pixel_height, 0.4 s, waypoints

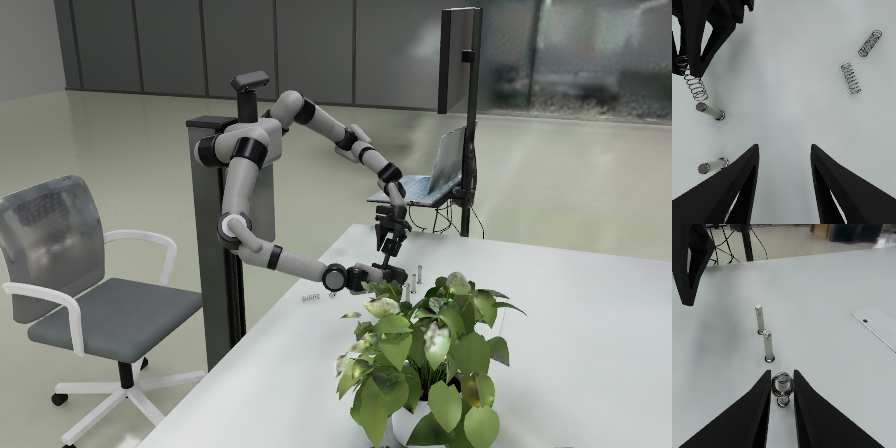R 186 730 1573, 59 27 76, 79 1 -62, 16. L 147 700 1702, -32 77 -55, -87 0 50, 39. Camera 828, 0 34 94, 100 0 0

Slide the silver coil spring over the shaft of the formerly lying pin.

R404276096500500500494 L385249128500500500501
